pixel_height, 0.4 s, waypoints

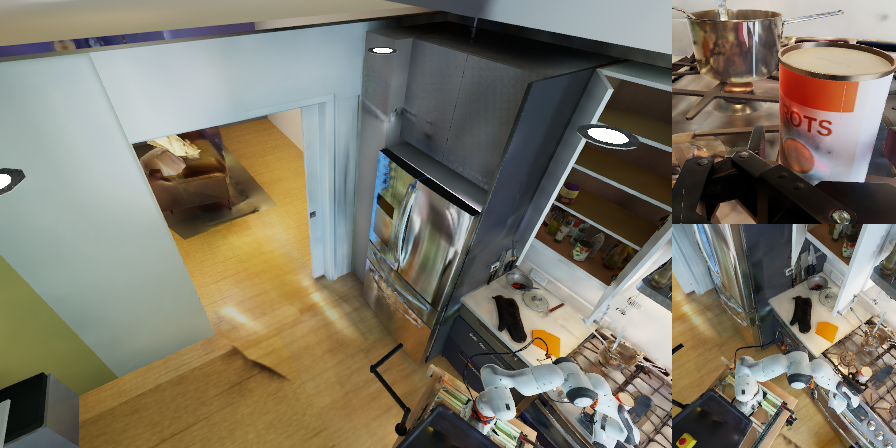R 1558 1927 716, 76 15 63, 64 1 -77, 88. Camera 2027, 0 65 76, 100 0 0

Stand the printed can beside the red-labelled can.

R621403093498501502501
